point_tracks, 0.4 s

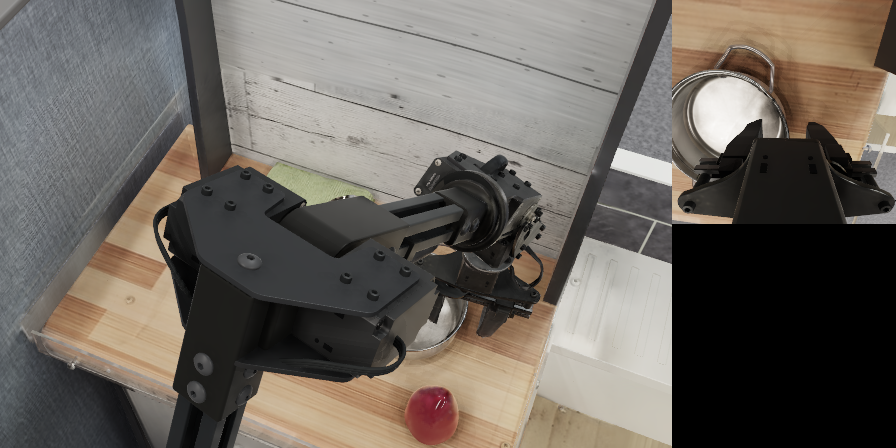R 103 73 685, -6 57 82, 95 27 -12, 33. Camera 625, 0 -59 -80
0: (492.9, 230.5, 0.587)
1: (430.4, 303.4, 0.689)
2: (492.8, 321.7, 0.682)

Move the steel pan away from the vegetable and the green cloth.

0: (490.8, 234.3, 0.590)
1: (447.4, 312.4, 0.690)
2: (471.0, 319.3, 0.687)
